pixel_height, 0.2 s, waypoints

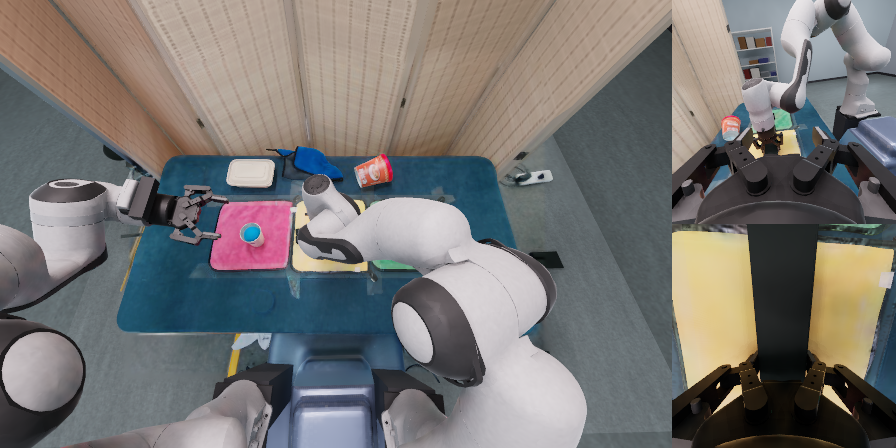R -47 851 339, 3 100 -1, 6 -2 -100, 59. L -291 549 263, 96 27 -4, -7 10 -99, 85. Camera 875, -1 91 41, 100 1 0

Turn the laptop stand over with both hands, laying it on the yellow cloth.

R323233020501499503467 L222218325500500500501
